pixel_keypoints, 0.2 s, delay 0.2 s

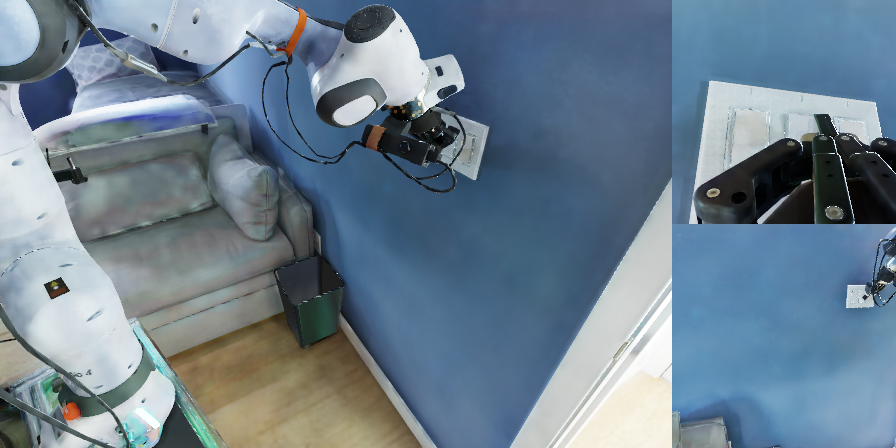R 222 -167 723, 52 31 79, -68 -41 61, 0. Camera 658, -2 -83 -56

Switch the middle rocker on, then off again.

R592349529614396522604391527
